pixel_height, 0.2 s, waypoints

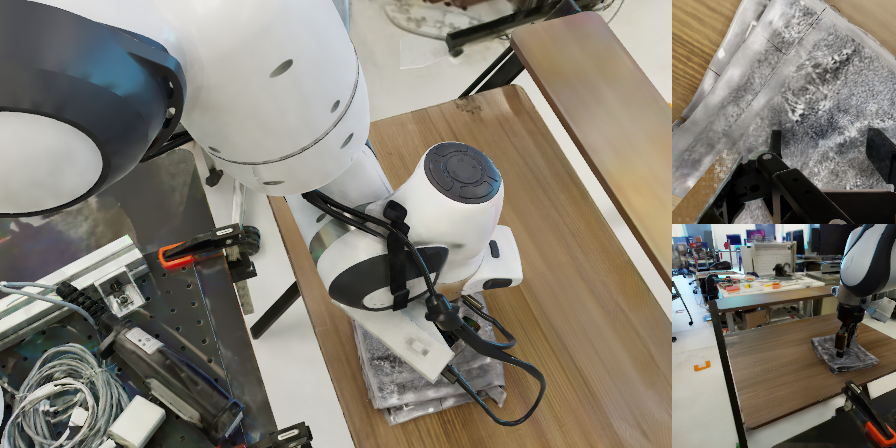R 101 837 353, -2 100 -1, -76 0 65, 65. Camera 862, 0 85 52, 100 0 0

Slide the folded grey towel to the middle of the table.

R433386030501498498501
